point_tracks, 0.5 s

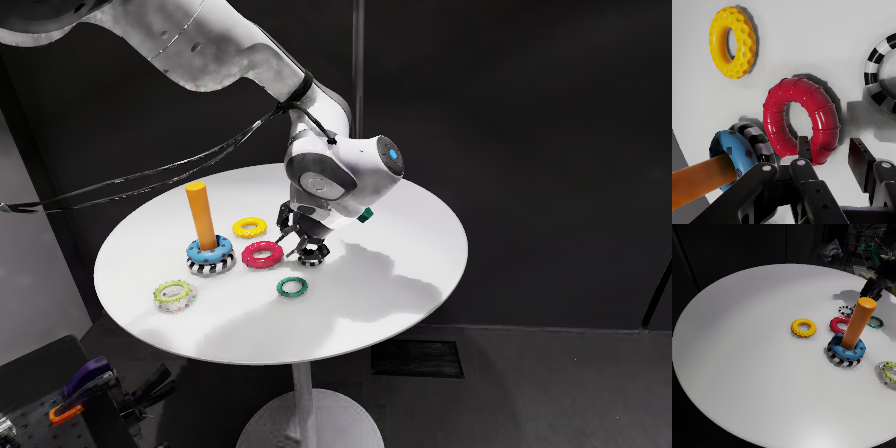R -107 47 845, -56 45 70, 61 80 -2, 34. Camera 518, -1 -87 -50
0: (315.5, 220.7, 0.761)
1: (278.7, 236.1, 0.846)
2: (293.8, 256.0, 0.845)

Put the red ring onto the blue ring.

0: (305.2, 231.3, 0.779)
1: (270.2, 245.2, 0.863)
2: (284.9, 264.7, 0.862)
